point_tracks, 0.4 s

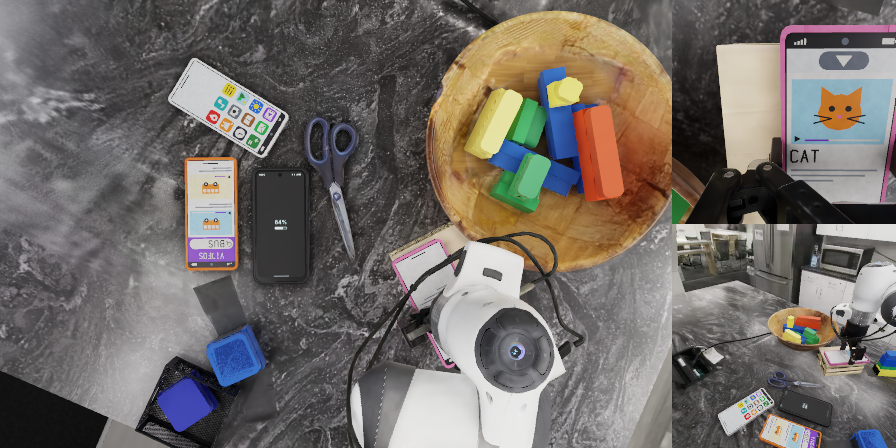R 147 109 900, -1 0 100, -89 45 -1, 76. Camera 972, 0 1 -100
0: (460.2, 315.3, 0.780)
1: (474.0, 287.8, 0.900)
2: (411.7, 319.2, 0.899)

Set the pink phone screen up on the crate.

0: (464.9, 309.0, 0.777)
1: (465.3, 287.6, 0.897)
2: (429.1, 306.4, 0.897)
